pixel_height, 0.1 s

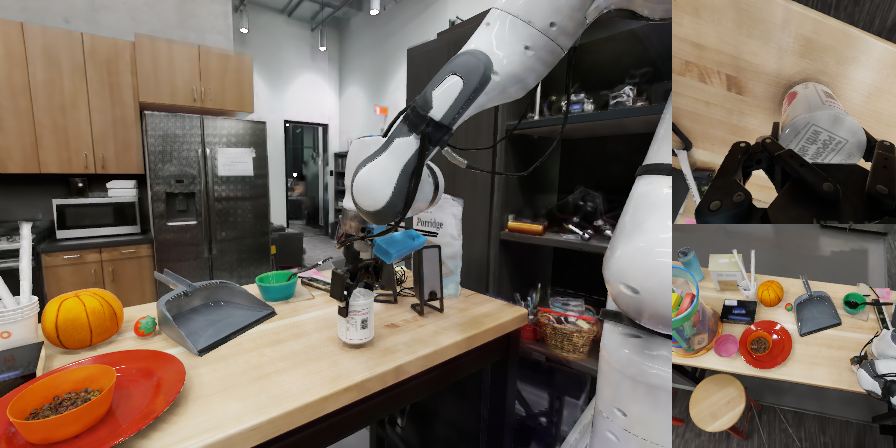R 37 272 650, -9 99 10, -64 2 -76, 79. Camera 344, 0 15 99, 100 1 0

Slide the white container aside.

R370310073499503502460
